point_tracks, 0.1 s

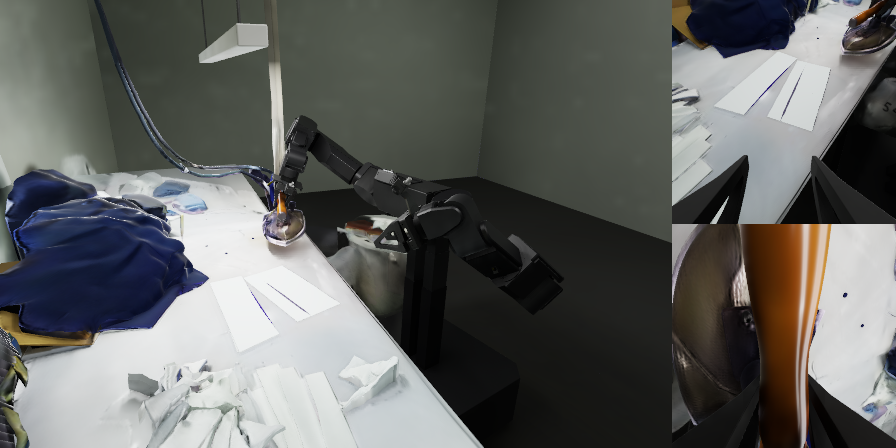R -194 -67 1420, -35 88 31, -92 -27 -28, 30. L 104 32 884, -74 33 59, 51 -29 81, 49. Base. Camera 585, 0 -94 -34
0: (290.7, 172.5, 1.382)
1: (286.5, 206.7, 1.427)
2: (272.6, 202.6, 1.413)
10: (434.0, 220.6, 0.813)
11: (391.2, 234.0, 0.912)
12: (377.7, 244.5, 0.856)
base: (0.000, 0.000, 0.000)

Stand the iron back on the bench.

0: (290.6, 172.0, 1.406)
1: (281.6, 204.3, 1.445)
2: (276.2, 202.6, 1.439)
10: (433.9, 220.7, 0.813)
11: (391.3, 234.1, 0.912)
12: (377.6, 244.8, 0.855)
